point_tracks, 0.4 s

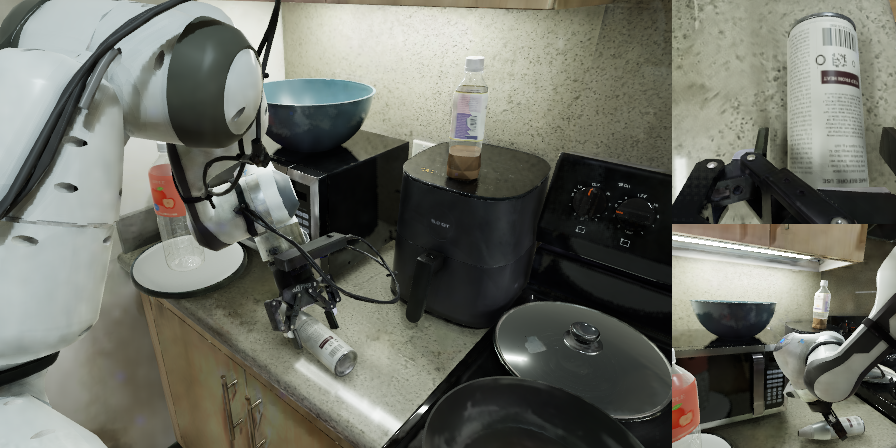R -35 213 864, 36 93 2, -77 31 -56, 80. Camera 618, 0 -89 -46
0: (294.4, 278.1, 0.861)
1: (337.9, 326.0, 0.892)
2: (295.6, 349.9, 0.835)

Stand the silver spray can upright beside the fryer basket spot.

0: (294.1, 279.6, 0.864)
1: (336.9, 327.7, 0.895)
2: (294.9, 351.2, 0.837)
